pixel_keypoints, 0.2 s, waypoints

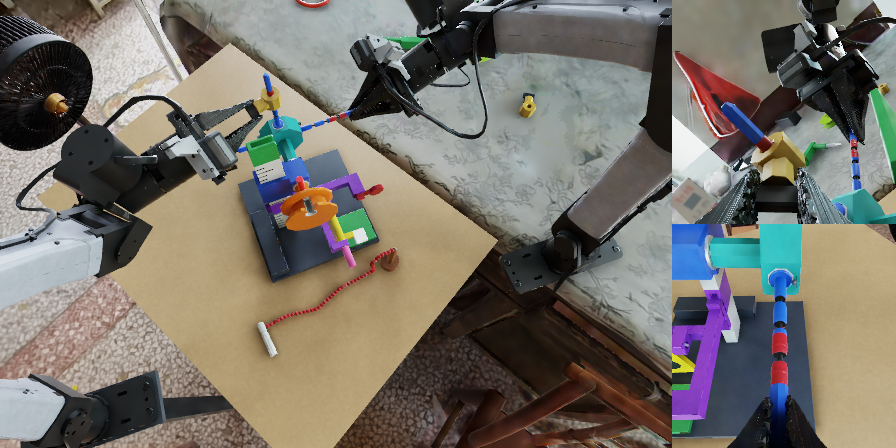R 32 -176 656, -80 48 36, -35 -86 37, 8. L -113 -146 548, 81 -57 14, 49 78 39, 21. Camera 709, -2 -37 -93

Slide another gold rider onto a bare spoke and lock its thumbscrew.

R586264500522342501518326499 L335409497417344504407318493
